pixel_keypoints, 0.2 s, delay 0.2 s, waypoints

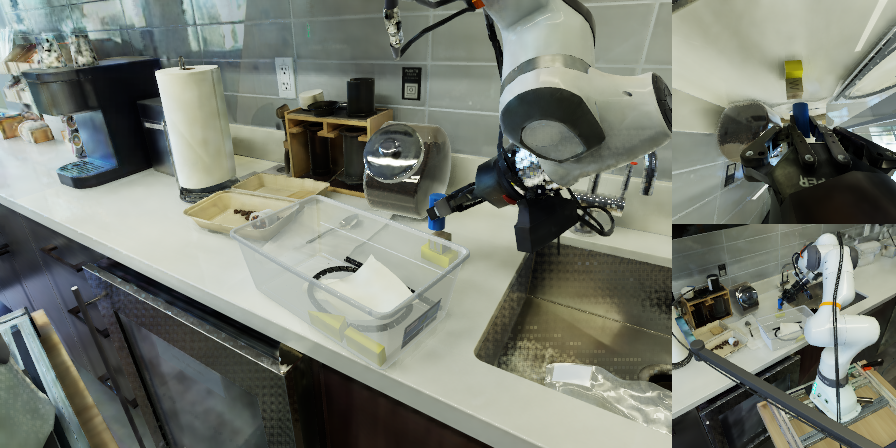R 180 -24 711, -48 30 83, -78 29 -55, 28. Camera 419, -6 -89 -45

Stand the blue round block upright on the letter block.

R662450510611484500603489523
